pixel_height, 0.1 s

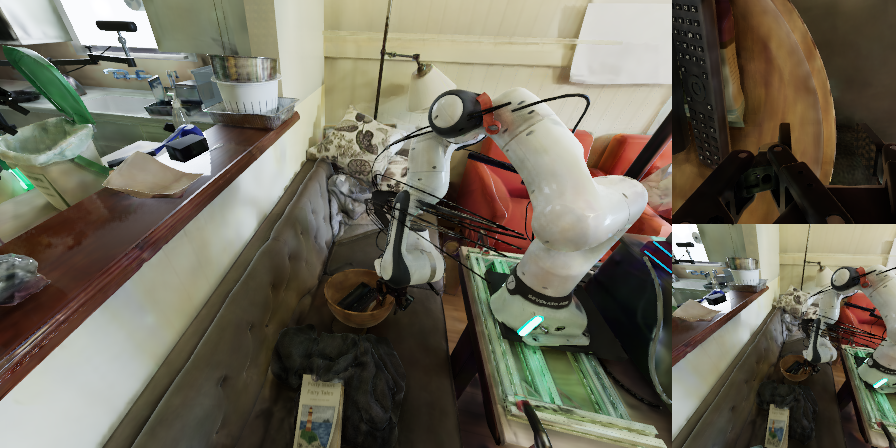R 202 832 576, -11 99 -13, 76 0 -65, 50. Camera 980, 1 62 79, 100 -1 0

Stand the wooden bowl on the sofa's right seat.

R389307148500500500496
